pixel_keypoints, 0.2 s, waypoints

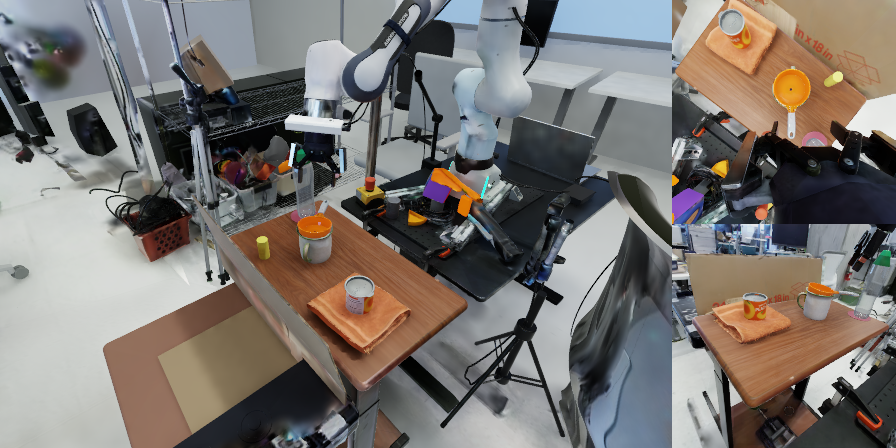R -53 -104 947, -8 94 33, -97 -14 18, 88. Camera 642, 0 -81 -58

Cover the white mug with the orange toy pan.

R487372505506443506465436510
